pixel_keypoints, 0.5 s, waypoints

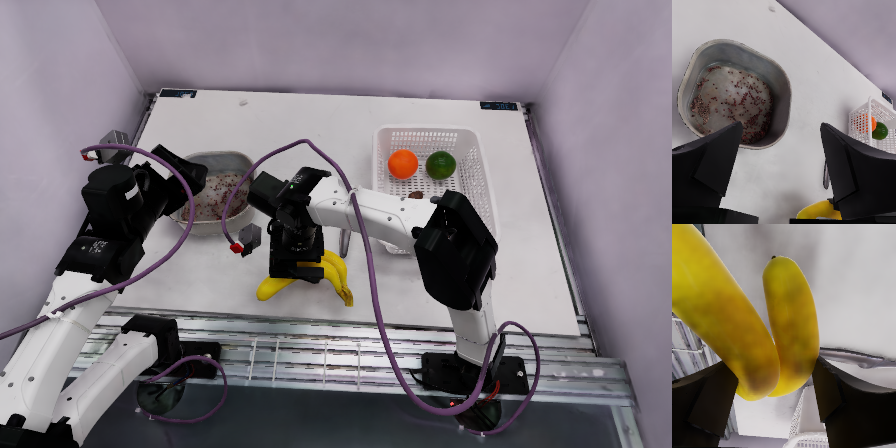R -51 83 810, -16 55 82, -7 -84 54, 69. L -291 -87 754, 4 -65 76, 81 -42 -40, 84. Camera 821, -1 -52 -85

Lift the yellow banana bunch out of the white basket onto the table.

R480532568472596568472549555 L327492500
